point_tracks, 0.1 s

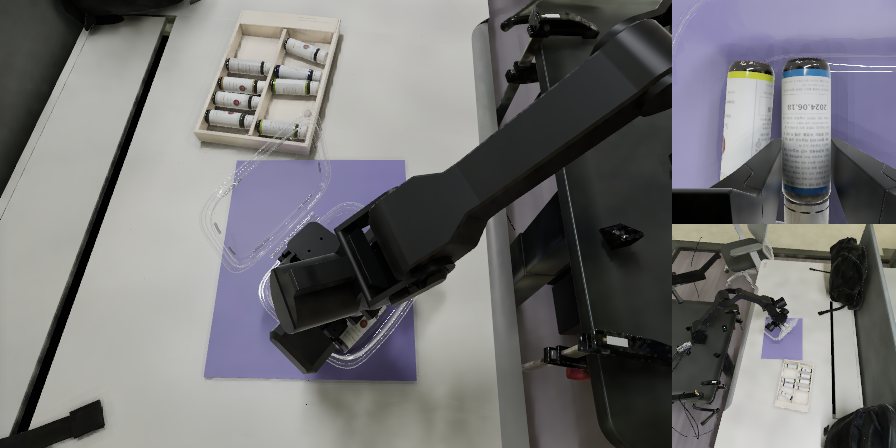R -14 103 569, -34 33 88, 62 -62 48, 22. Camera 577, -2 -45 -89
0: (362.2, 285.4, 0.464)
1: (314.1, 317.2, 0.559)
2: (335.1, 293.9, 0.579)

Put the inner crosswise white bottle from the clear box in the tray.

0: (363.0, 283.0, 0.457)
1: (315.1, 314.3, 0.553)
2: (333.7, 293.7, 0.571)
